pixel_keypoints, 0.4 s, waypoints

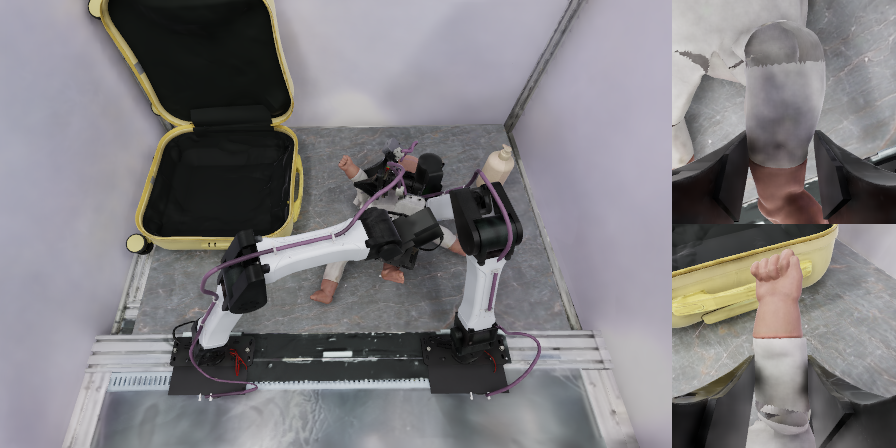R 69 -128 1012, -92 -31 23, 38 -77 51, 41. L 143 73 876, 25 -1 97, 93 27 -24, 48. Camera 937, -1 -50 -86

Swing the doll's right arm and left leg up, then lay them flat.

R558445503515448531521431525 L553595500569582501550575497
